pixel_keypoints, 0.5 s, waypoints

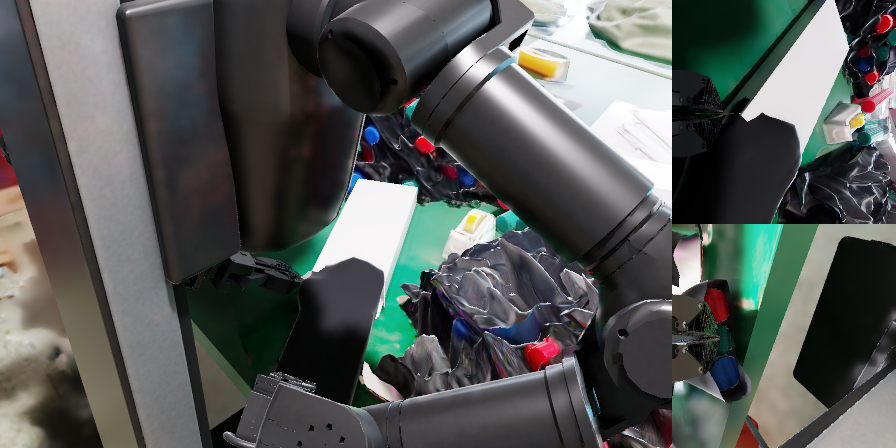R -43 248 838, 5 24 97, -95 -27 12, 0. L -62 96 1081, 76 24 61, 44 50 -74, 1. Camera 716, 0 -82 -57

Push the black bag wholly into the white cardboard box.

R456791499474787499460780499 L404564500465590501462581498
